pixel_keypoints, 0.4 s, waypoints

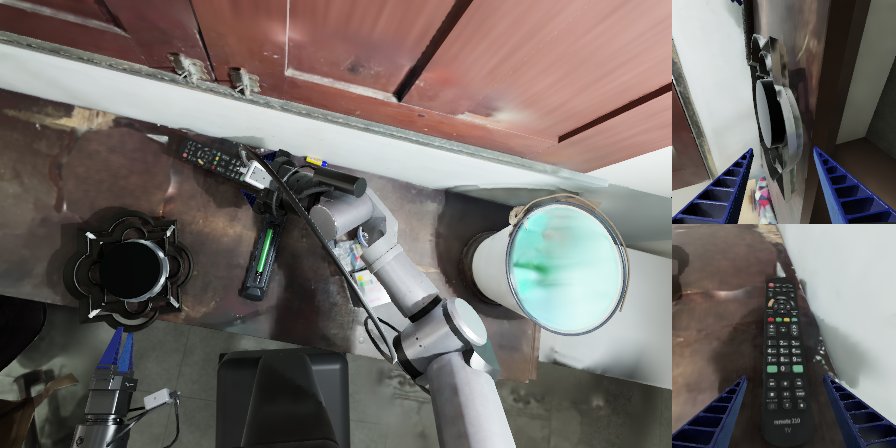R -189 -110 825, -78 -31 55, 40 -92 4, 79. L -424 224 745, 4 -89 45, -17 44 88, 61. Camera 871, 15 -13 -98

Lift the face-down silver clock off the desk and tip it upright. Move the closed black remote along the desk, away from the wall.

R451449533407456532424401531 L277737508301647504289635511
